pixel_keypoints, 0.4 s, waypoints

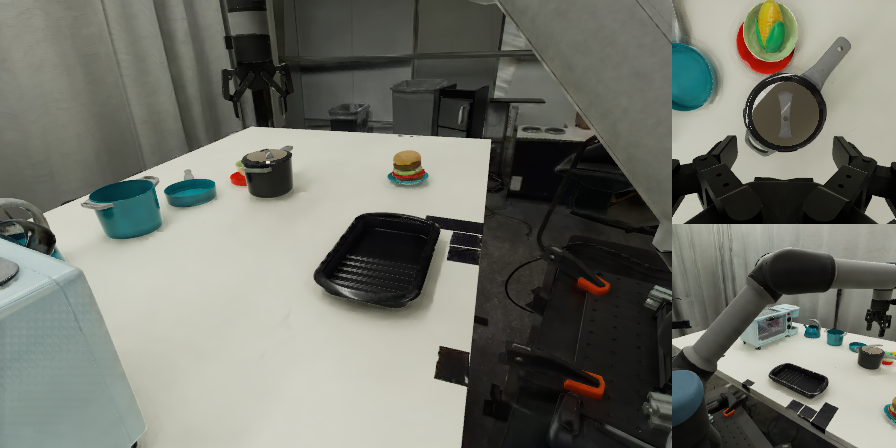R -161 -238 806, 5 89 46, 93 -21 31, 85. Camera 336, -4 -89 -46

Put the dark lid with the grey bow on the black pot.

R418242496400338495451329498
